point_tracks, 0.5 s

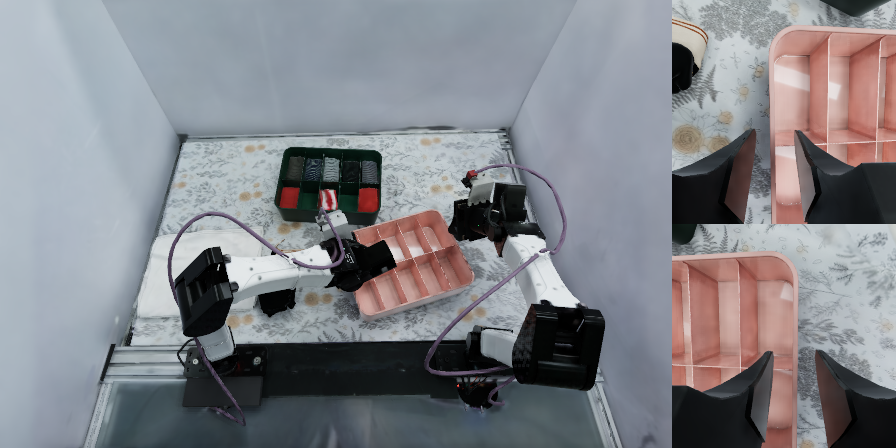R 317 5 960, -28 -21 94, 95 -21 23, 33. L 22 94 924, -9 -24 97, 94 -33 1, 33. Camera 967, -3 -51 -86
0: (488.6, 237.3, 0.847)
1: (449.0, 228.3, 0.954)
2: (466.8, 223.9, 0.966)
10: (351.1, 280.0, 0.808)
11: (354.7, 257.9, 0.924)
12: (334.6, 265.1, 0.924)

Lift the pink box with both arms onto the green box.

0: (488.0, 236.5, 0.852)
1: (448.5, 227.6, 0.958)
2: (465.7, 223.3, 0.970)
10: (350.5, 280.0, 0.810)
11: (353.3, 257.7, 0.926)
12: (333.6, 264.7, 0.925)
